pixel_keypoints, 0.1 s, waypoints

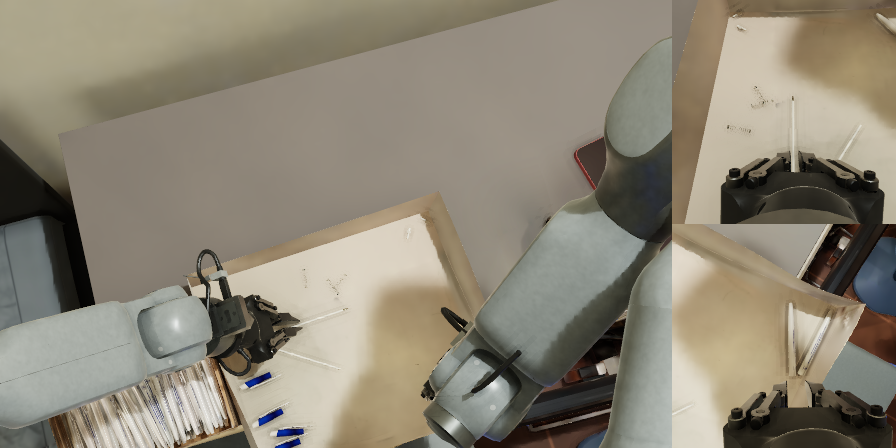R 151 250 1132, 1 26 96, 74 64 -18, 22. L -59 151 1241, 51 6 86, 32 91 -25, 11. Camera 1248, 0 -26 -96

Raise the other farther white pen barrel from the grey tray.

R621766500597757500623791499 L412656487463667489455632489
